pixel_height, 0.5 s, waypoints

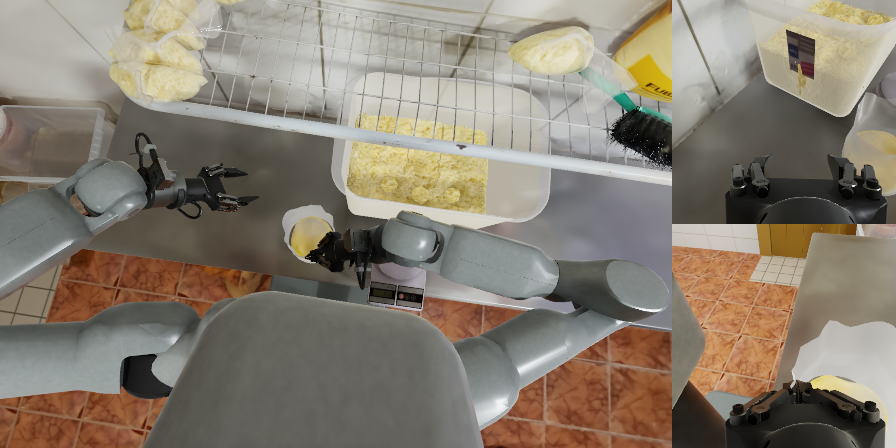R -71 806 78, -67 74 -6, -8 1 100, 3. L -203 728 239, 60 74 30, 45 0 -90, 65. Camera 963, 0 98 20, 100 0 0

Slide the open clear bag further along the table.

R286247149501515499497 L250186234500500500501
